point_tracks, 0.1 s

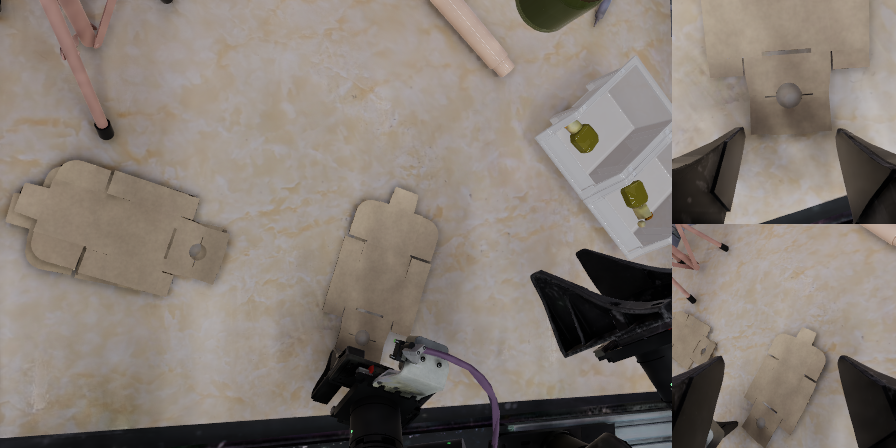R 237 45 522, -45 -85 28, 75 -19 64, 91. L 33 184 688, 4 -60 80, 90 36 23, 74. Camera 703, 24 -6 -97
0: (646.4, 380.6, 0.489)
1: (545.4, 283.4, 0.487)
2: (596.5, 256.1, 0.557)
10: (361.1, 450.0, 0.592)
11: (392.3, 374.3, 0.698)
12: (328.6, 352.7, 0.677)

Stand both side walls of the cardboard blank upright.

0: (646.5, 380.5, 0.489)
1: (545.5, 283.3, 0.487)
2: (596.6, 256.0, 0.557)
10: (363.8, 448.2, 0.592)
11: (395.7, 370.8, 0.696)
12: (331.3, 350.6, 0.676)
